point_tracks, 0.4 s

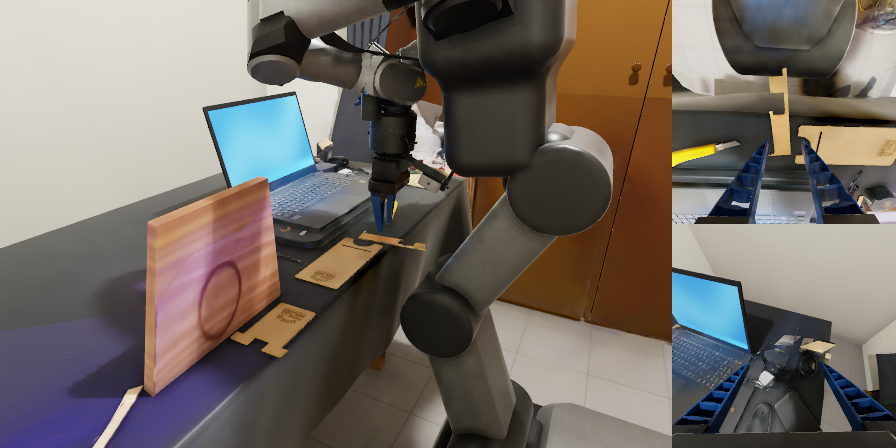R 74 -371 1350, -81 48 34, 14 -41 90, 101. L 101 -5 938, 0 92 38, -44 35 -83, 45. Camera 402, 0 -92 -38
0: (394.8, 76.4, 1.309)
1: (358.9, 103.6, 1.296)
2: (362.5, 97.1, 1.405)
10: (386.9, 165.6, 0.892)
11: (378.8, 227.1, 0.911)
12: (389.6, 216.5, 0.965)

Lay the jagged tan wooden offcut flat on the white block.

10: (387.7, 167.0, 0.894)
11: (379.7, 228.3, 0.913)
12: (390.3, 217.8, 0.966)
